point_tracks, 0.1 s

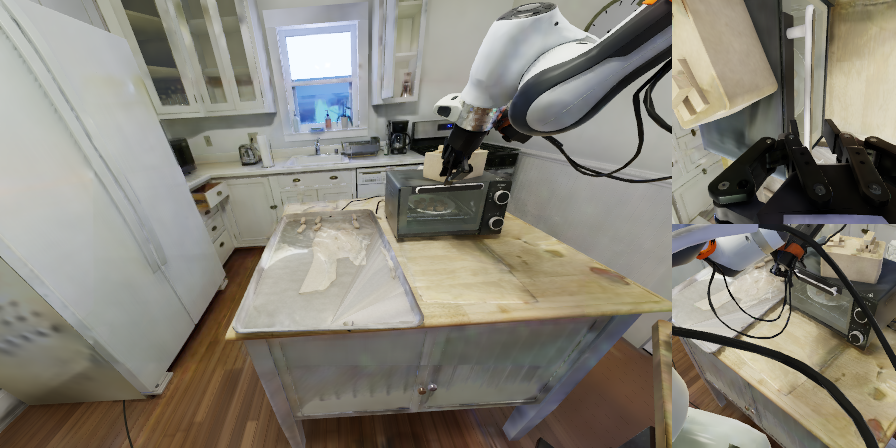R 320 -135 600, 8 56 83, 1 83 -56, 33. Camera 428, -7 -88 -47
0: (464.3, 140.5, 0.501)
1: (443.5, 171.2, 0.615)
2: (449.1, 184.1, 0.585)

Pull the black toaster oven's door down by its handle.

0: (463.5, 146.6, 0.509)
1: (442.7, 175.8, 0.623)
2: (448.3, 188.8, 0.593)
